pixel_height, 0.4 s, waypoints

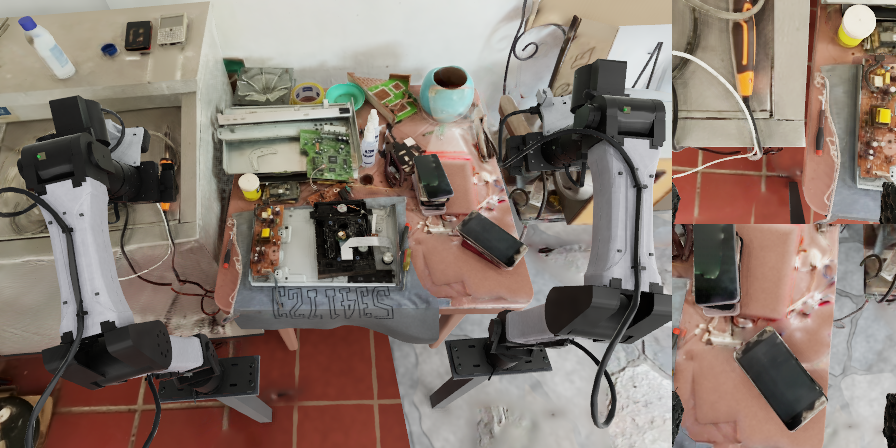R 354 586 496, -3 88 48, 100 -1 7, 94. L -357 585 439, -4 88 48, 100 0 8, 94. Camera 895, -2 85 53, 100 2 0

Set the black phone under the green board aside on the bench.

R508160274499500500500
